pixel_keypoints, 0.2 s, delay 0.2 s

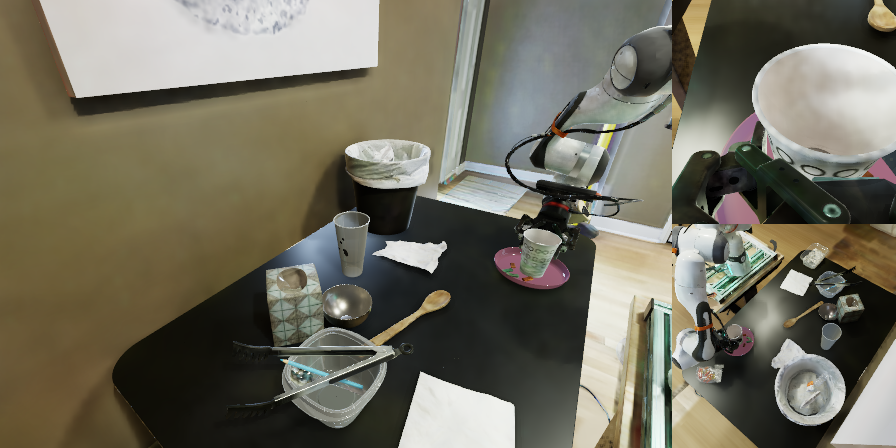R 547 75 880, -56 76 -33, -75 -29 60, 81. Camera 567, -3 -88 -47

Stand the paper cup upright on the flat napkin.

R718477483727537479681517486
